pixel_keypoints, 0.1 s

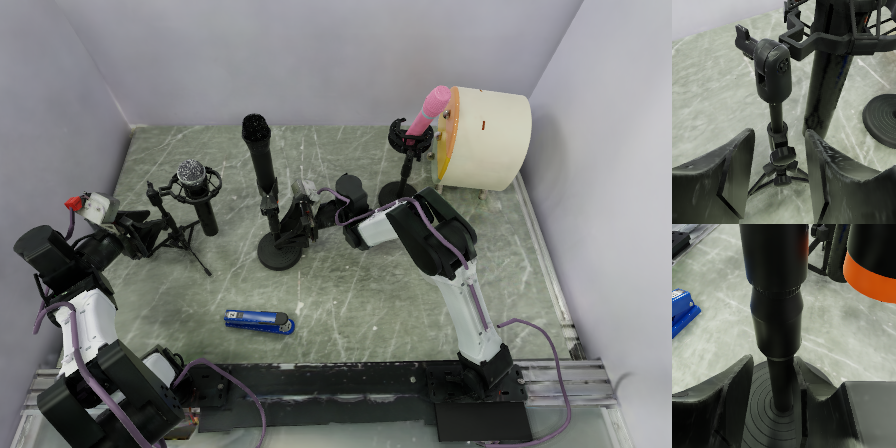R -136 30 883, -95 25 -17, -30 -80 51, 30. L -371 -11 770, 44 -70 56, 89 40 -21, 39. Camera 855, 2 -52 -85

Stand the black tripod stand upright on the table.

R491500500 L279569497331501502303489499
